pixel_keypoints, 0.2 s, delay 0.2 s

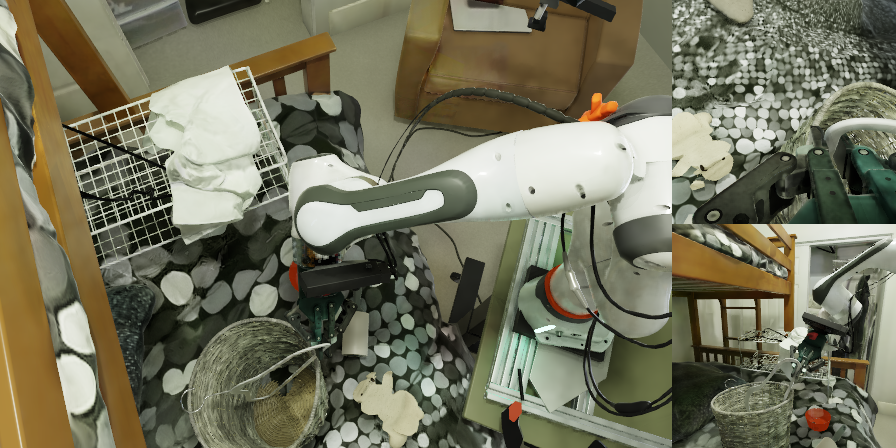R -22 226 897, 5 97 23, -92 13 -36, 12. Camera 1291, 0 -36 -93

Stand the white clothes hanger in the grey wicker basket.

R483597513492689510481693515
